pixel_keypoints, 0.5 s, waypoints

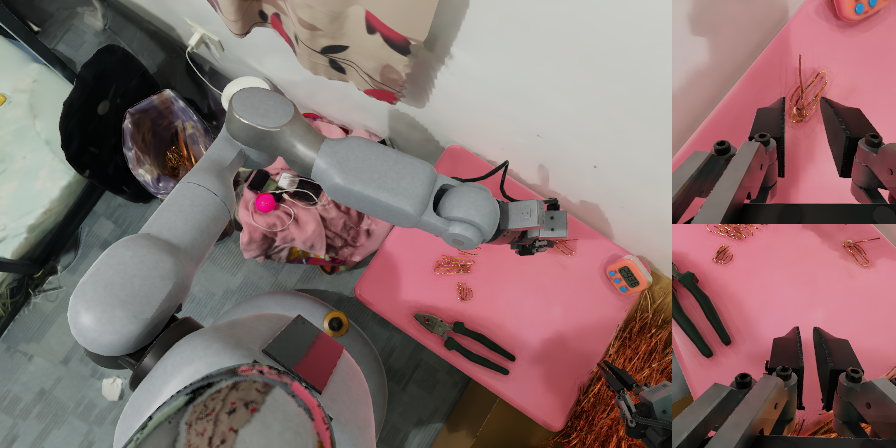R 447 238 850, -28 -51 81, 92 -39 7, 11. L 417 25 982, 74 14 65, -3 98 -17, 25. Camera 1669, 0 -17 -98

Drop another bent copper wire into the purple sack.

R824803500757720500776706500 L695514538725537536724513534
